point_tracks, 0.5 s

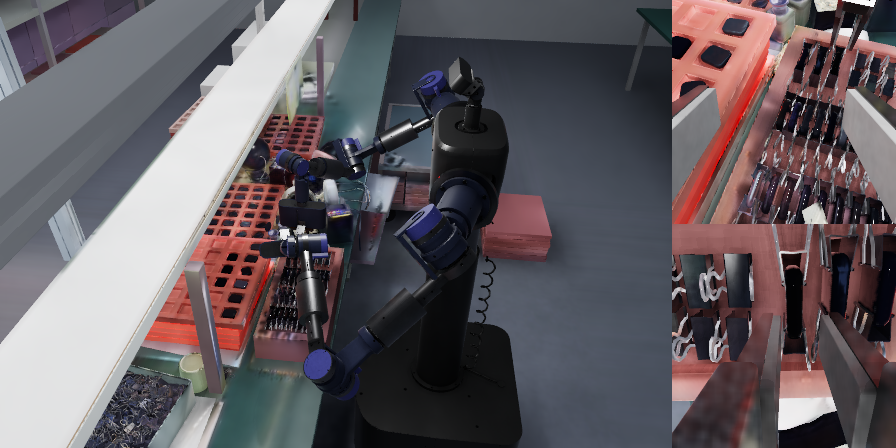R -114 71 2075, -1 82 57, -99 -9 11, 16. L -160 79 1843, -14 6 99, 98 -10 15, 54. Camera 1277, 0 -83 -56
0: (302.7, 215.8, 2.006)
1: (308.6, 244.6, 2.073)
2: (298.4, 243.7, 2.077)
10: (286.9, 248.4, 1.724)
11: (296.4, 248.0, 1.848)
12: (272.8, 250.5, 1.837)

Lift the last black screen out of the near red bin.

0: (303.2, 218.7, 2.008)
1: (309.2, 247.4, 2.074)
2: (299.3, 246.5, 2.078)
10: (286.2, 247.6, 1.723)
11: (295.6, 247.6, 1.847)
12: (272.6, 250.1, 1.836)
